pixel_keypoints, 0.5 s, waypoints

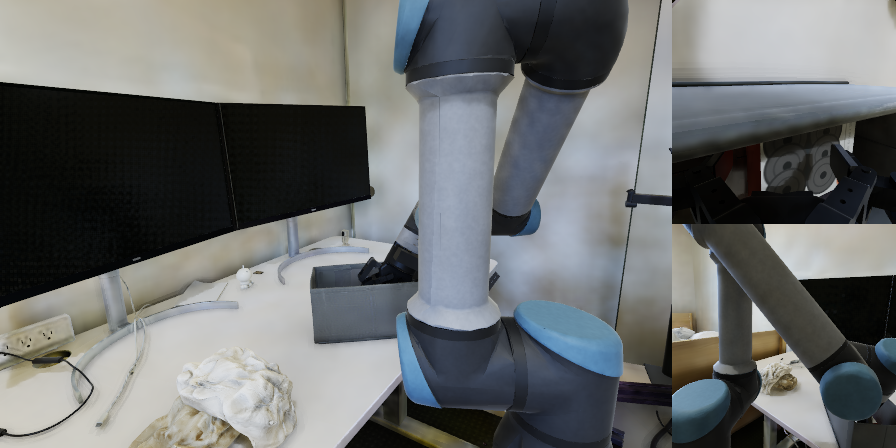R 96 192 856, -46 87 16, -88 -44 -17, 85. Camera 441, -5 -97 -23

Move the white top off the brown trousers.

R544450451562531456513526464
